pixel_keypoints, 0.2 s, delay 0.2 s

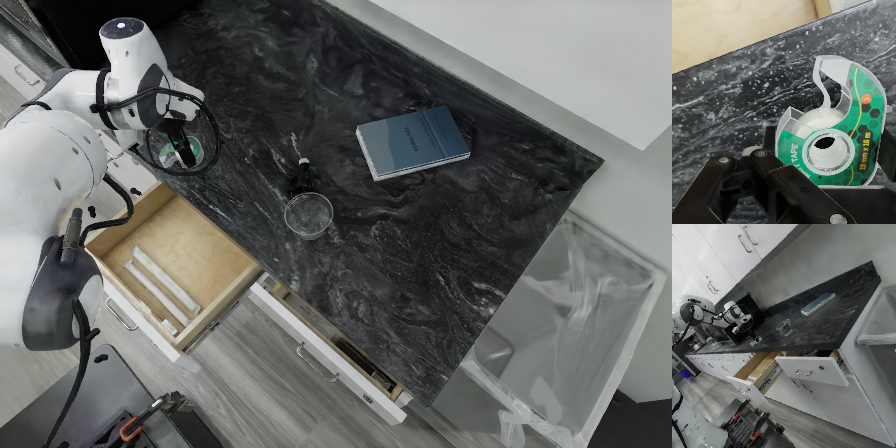R -352 -166 1007, -1 45 89, -49 -78 38, 71. Camera 843, 0 -45 -89

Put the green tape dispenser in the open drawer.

R328328465350394476342371461
